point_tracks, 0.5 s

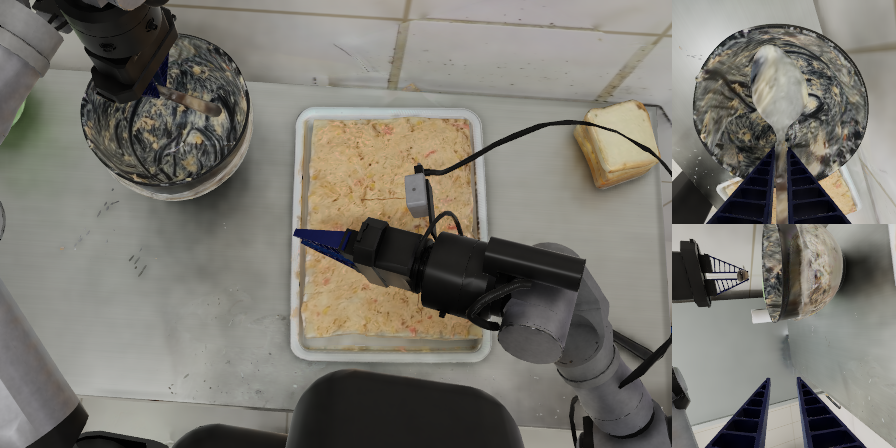R -37 16 799, -88 -29 36, 26 34 90, 28. L -227 -172 831, -6 22 97, 44 -87 22, 13. Camera 1001, 0 -24 -97
0: (396.4, 268.0, 0.755)
1: (299.7, 230.4, 0.777)
2: (311.7, 243.0, 0.821)
10: (134.8, 41.5, 0.714)
11: (163.5, 77.1, 0.835)
12: (150.4, 98.4, 0.827)

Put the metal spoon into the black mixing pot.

0: (396.4, 267.8, 0.755)
1: (299.5, 230.2, 0.777)
2: (311.8, 243.2, 0.821)
10: (140.7, 57.3, 0.745)
11: (165.1, 93.3, 0.864)
12: (157.4, 106.0, 0.860)
